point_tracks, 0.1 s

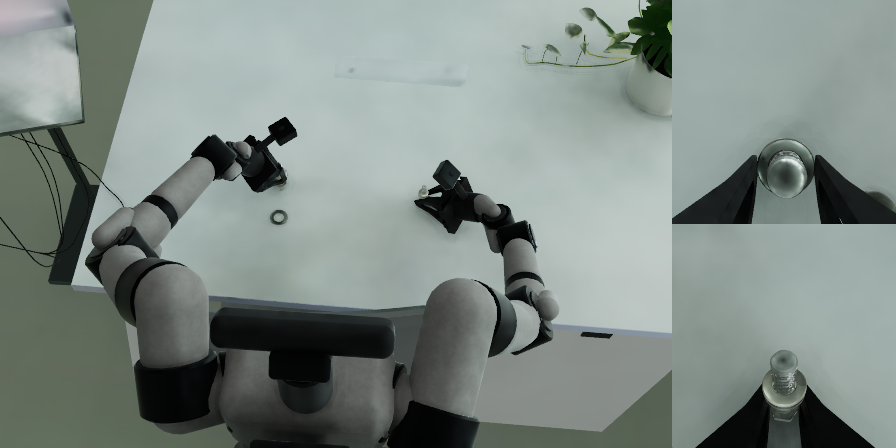R 178 -49 1526, -77 -14 62, 50 -75 44, 17. L -121 -104 1518, 46 16 87, 54 72 -42, 36. Camera 1297, 0 -51 -86
0: (473.8, 207.3, 1.451)
1: (418.2, 206.7, 1.518)
2: (426.2, 193.4, 1.534)
10: (243.4, 159.1, 1.413)
11: (283.8, 182.8, 1.506)
12: (269.8, 163.7, 1.530)

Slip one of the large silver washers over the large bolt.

0: (473.8, 207.3, 1.451)
1: (420.0, 203.5, 1.522)
2: (424.4, 196.4, 1.530)
10: (244.0, 163.0, 1.424)
11: (284.2, 185.4, 1.517)
12: (271.1, 167.6, 1.539)
